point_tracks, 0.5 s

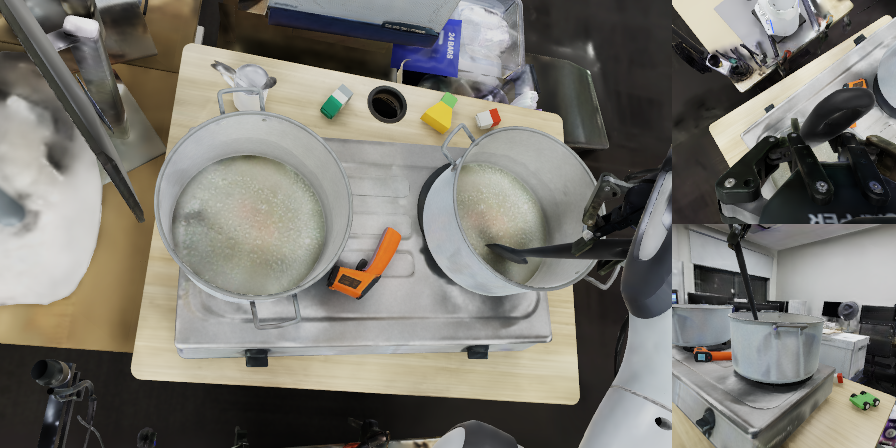R 315 37 620, -41 57 71, -80 -59 1, 34. Camera 983, 23 -25 -94
0: (681.3, 194.0, 0.535)
1: (611.3, 267.3, 0.619)
2: (575.9, 241.3, 0.620)

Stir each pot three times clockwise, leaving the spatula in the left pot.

0: (646.2, 174.3, 0.531)
1: (559.4, 236.2, 0.615)
2: (547.5, 225.7, 0.613)
